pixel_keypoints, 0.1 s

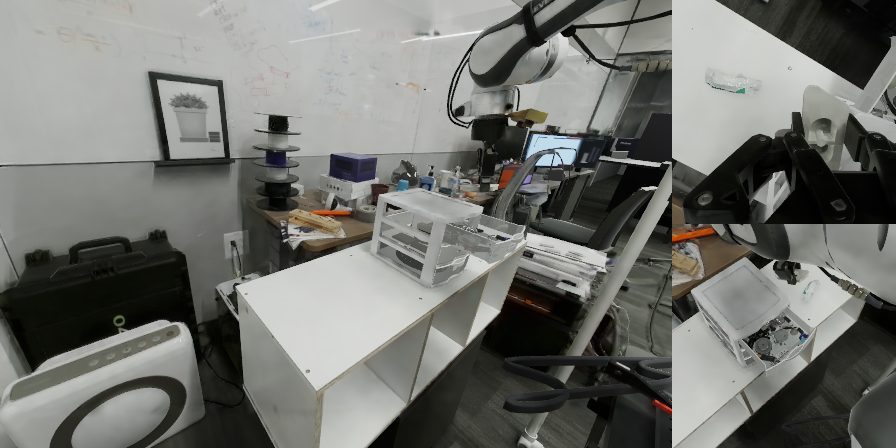R 379 -97 695, 9 95 31, -36 32 -87, 35. Camera 363, 8 -92 -38

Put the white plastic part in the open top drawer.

R660362430659440403658442446
